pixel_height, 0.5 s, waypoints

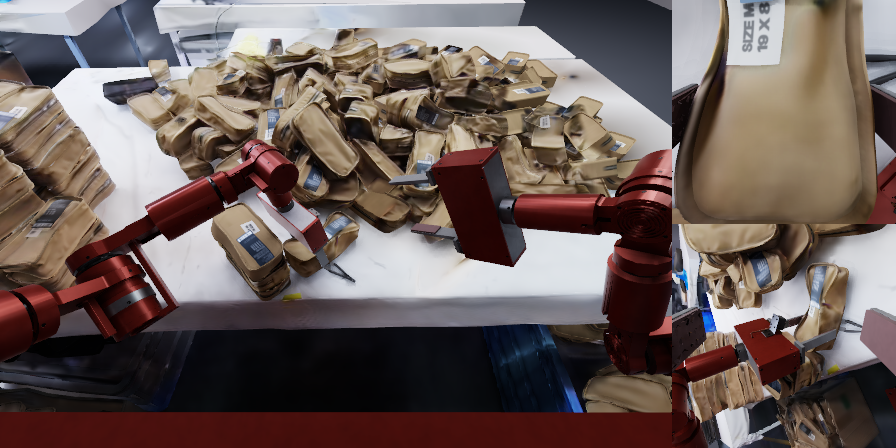R 128 397 387, -56 57 60, 46 82 -35, 93. L -59 619 455, 23 97 7, 66 -10 -74, 93. Base. Head 0 49. Camera 653, 0 76 66, 100 0 0

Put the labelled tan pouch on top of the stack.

R409206256500500500501 L310250034500498500447 B500500501 E500499
